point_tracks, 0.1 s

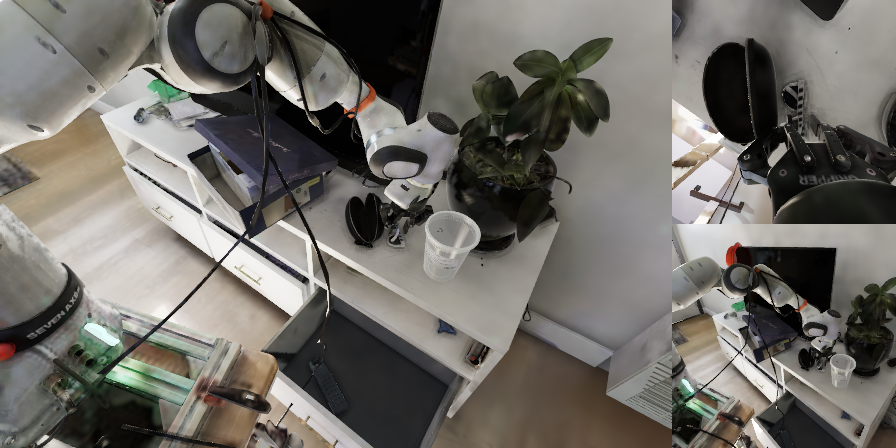R 167 12 933, -11 59 80, 99 5 10, 36. Camera 1203, 0 -69 -72
0: (410.5, 199.6, 0.837)
1: (388.0, 228.0, 0.930)
2: (408.1, 229.0, 0.936)

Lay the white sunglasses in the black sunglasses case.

0: (410.2, 200.7, 0.845)
1: (394.9, 228.3, 0.942)
2: (402.1, 228.5, 0.943)
